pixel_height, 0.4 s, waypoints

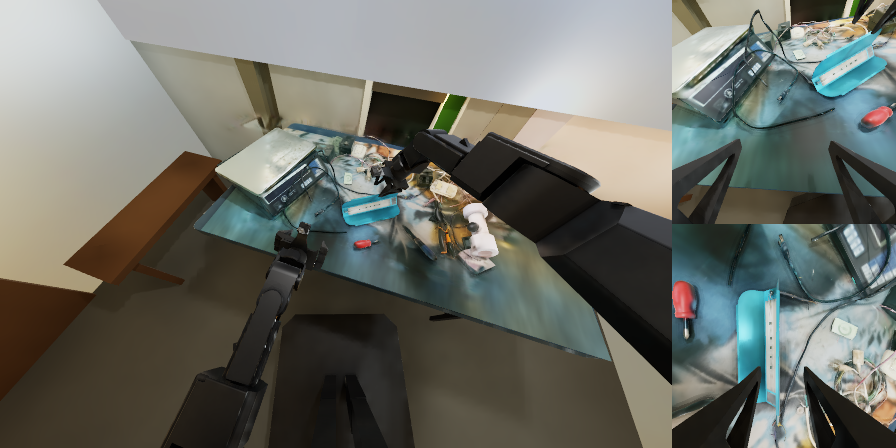R 158 523 446, -45 89 5, -25 -18 95, 48. L -88 523 249, 16 54 83, 94 17 -29, 99. Base. Camera 632, 0 87 50, 100 0 0

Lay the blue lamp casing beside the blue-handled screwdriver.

R373196069499500499496 L307239109500500500499 B500500500
